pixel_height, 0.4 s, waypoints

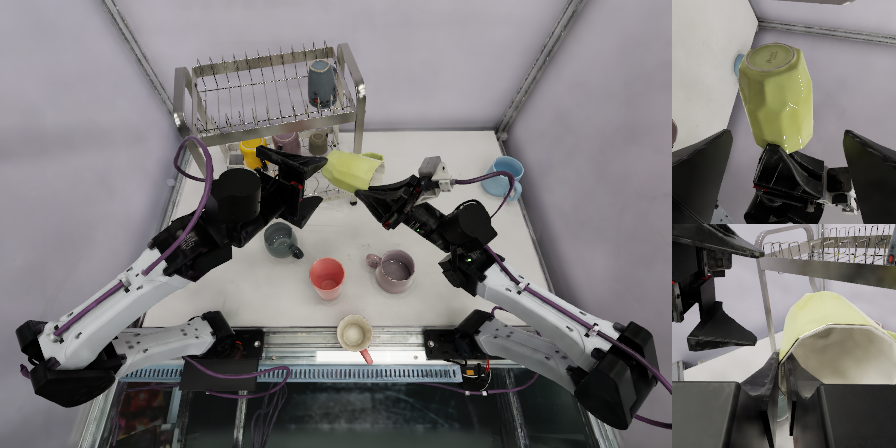R 41 496 356, -81 -30 50, 48 13 87, 6. L -49 475 367, 48 28 83, 16 -96 23, 91. Camera 848, -2 87 50, 100 2 0

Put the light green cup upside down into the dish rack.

R364188365504500504494 L315181376499499498501
